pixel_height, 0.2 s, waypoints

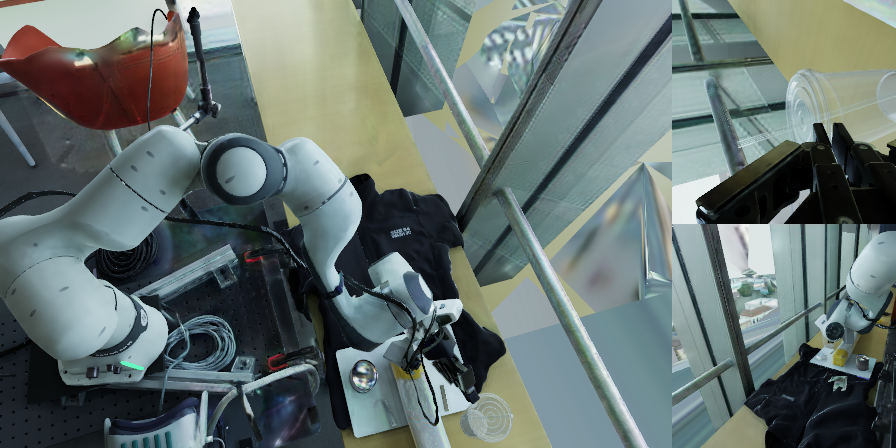R 285 994 105, 55 40 -73, -23 91 33, 7. Camera 1133, 0 89 46, 100 0 0

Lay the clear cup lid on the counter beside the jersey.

R480401184499500502493
